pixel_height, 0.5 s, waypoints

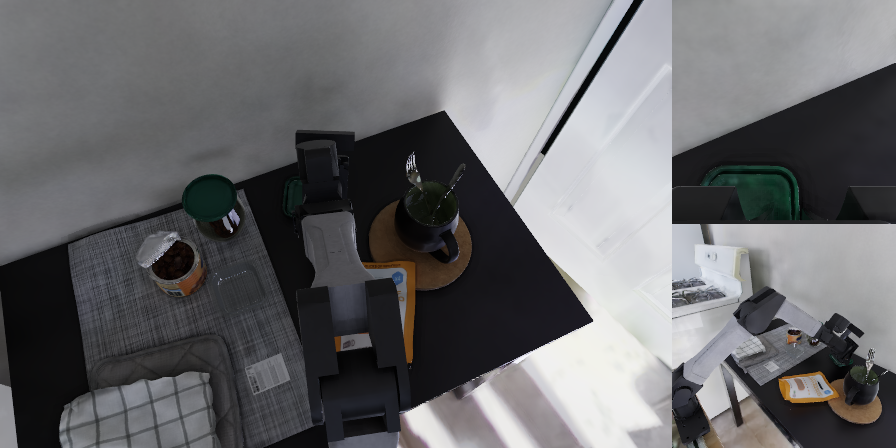R -18 764 472, 3 64 77, 100 1 -4, 24. Camera 780, 0 88 48, 100 0 0

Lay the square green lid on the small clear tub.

R327199013499499499490
